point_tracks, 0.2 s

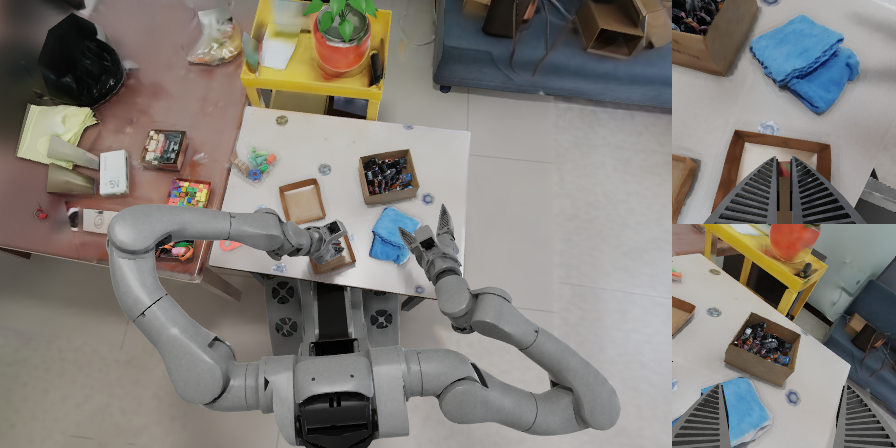R 234 -12 1140, -6 -56 83, 85 -47 -26, 119. L 9 70 1298, 38 9 92, 45 85 -28, 12. Camera 1329, -1 -31 -95
0: (433.5, 246.2, 1.040)
1: (399.7, 231.3, 1.157)
2: (445.8, 207.3, 1.122)
10: (322.7, 244.6, 1.187)
11: (341.1, 251.0, 1.293)
12: (336.4, 242.0, 1.302)

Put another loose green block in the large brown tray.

0: (433.5, 246.2, 1.040)
1: (399.6, 231.4, 1.157)
2: (445.9, 207.2, 1.122)
10: (323.3, 245.3, 1.187)
11: (341.7, 251.5, 1.292)
12: (337.1, 242.9, 1.301)
